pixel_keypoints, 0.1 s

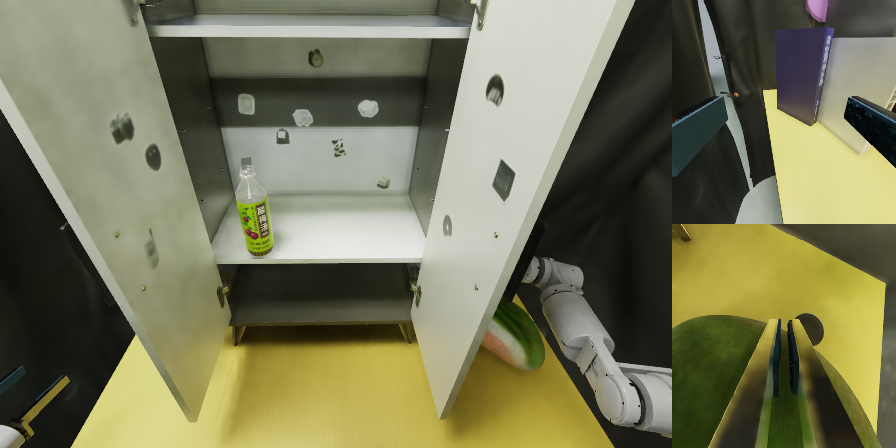R 393 178 970, -2 27 96, 92 -37 12, 5. L -586 305 629, 19 -46 87, 98 10 -16, 94. Base. Camera 812, 0 -81 -58

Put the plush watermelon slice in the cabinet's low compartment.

R638593469614602470618598472 L138827500 B500500500
